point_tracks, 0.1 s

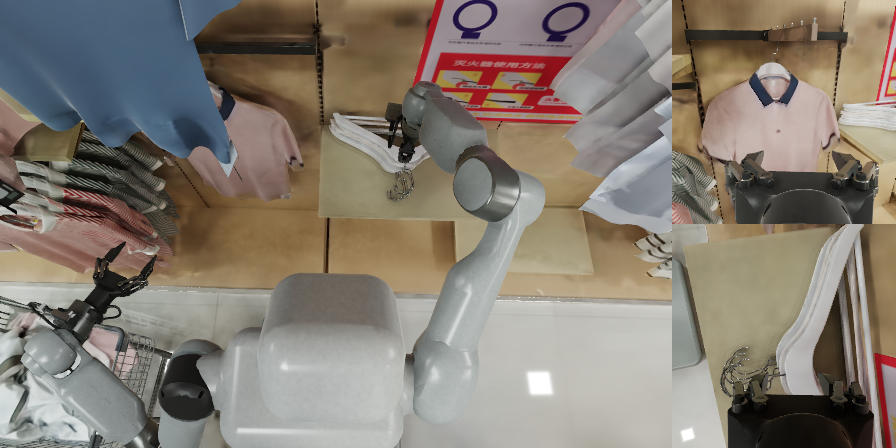R 195 -211 1300, -1 19 98, 20 -96 18, 65. L -481 65 1105, 38 -74 56, 92 36 -15, 89. Camera 1312, -1 -34 -94
0: (410.6, 135.0, 1.183)
1: (401.0, 164.7, 1.293)
2: (406.1, 137.1, 1.308)
10: (107.0, 290.5, 1.038)
11: (158.8, 258.7, 1.096)
12: (120.7, 242.2, 1.113)

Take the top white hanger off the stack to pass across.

0: (407.8, 129.7, 1.213)
1: (399.6, 162.7, 1.316)
2: (403.9, 137.1, 1.340)
